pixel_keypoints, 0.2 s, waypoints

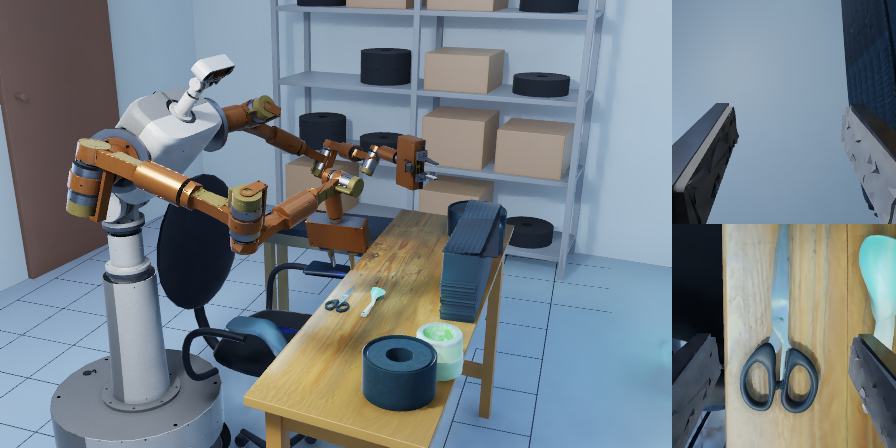R 18 105 1921, 12 77 62, 94 11 -32, 45. L 292 -159 2139, 56 30 -77, -1 93 36, 36. Camera 875, 0 -94 -34

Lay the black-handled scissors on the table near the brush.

done
